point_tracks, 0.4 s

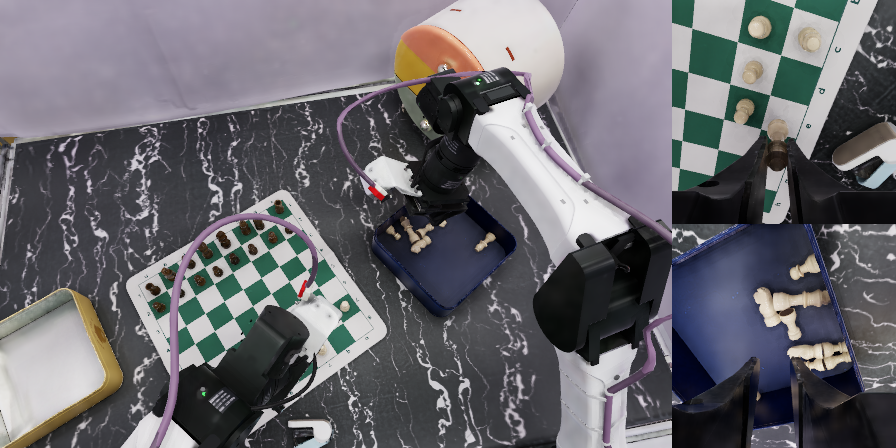R 153 -17 721, -30 56 77, -28 -82 49, 24. L -80 215 653, 25 3 97, 78 59 -22, 15. Camera 754, 0 -40 -92
0: (468.5, 164.7, 0.629)
1: (434.7, 224.5, 0.710)
2: (424.3, 202.9, 0.732)
10: (245.3, 397.0, 0.537)
11: (290.8, 376.4, 0.649)
12: (273.3, 361.0, 0.657)

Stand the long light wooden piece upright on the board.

0: (468.7, 166.2, 0.655)
1: (439.2, 219.4, 0.746)
2: (423.0, 199.8, 0.758)
10: (245.3, 399.3, 0.538)
11: (287.3, 376.6, 0.652)
12: (277.3, 367.6, 0.656)
